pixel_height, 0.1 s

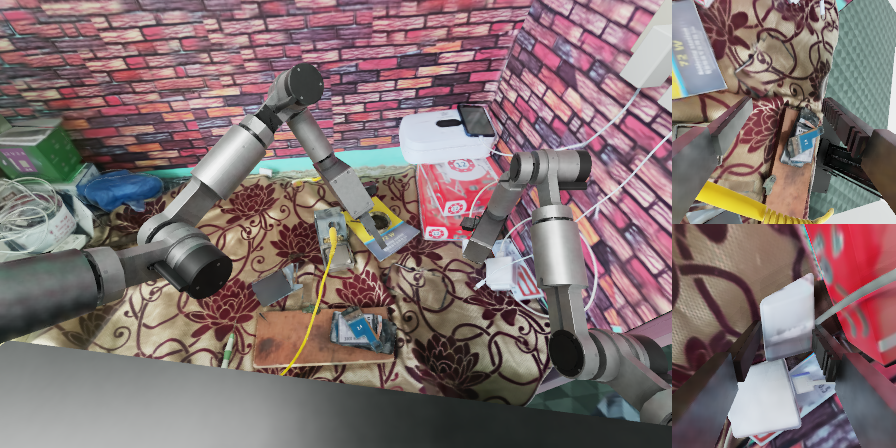R 338 652 429, 14 98 13, 55 -19 81, 37. L 76 519 377, 52 79 -32, 24 -50 -83, 59. Base. Head 7 52. Camera 687, 0 79 62, 100 0 0

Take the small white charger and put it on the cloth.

R476250035500500500478 L375216187488477494499 B500500500 E500500
